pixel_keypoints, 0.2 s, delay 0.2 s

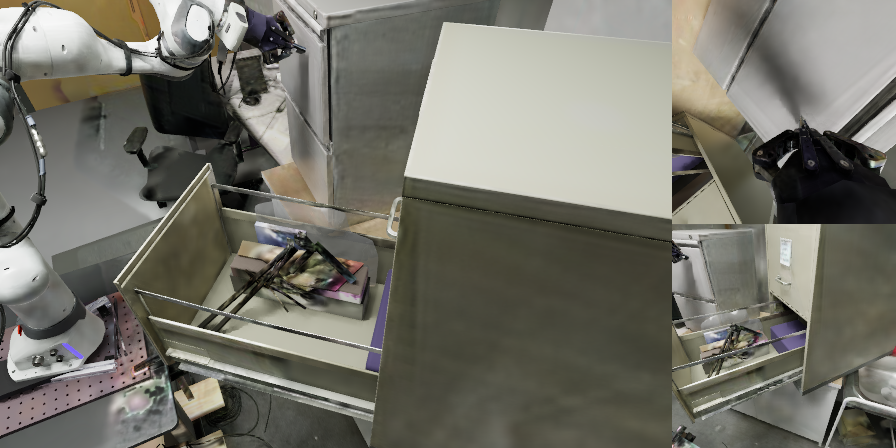R -86 -426 1055, 79 14 60, 18 -98 -1, 0. Camera 1022, -1 -70 -71

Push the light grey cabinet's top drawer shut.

R431204500473239498475227498
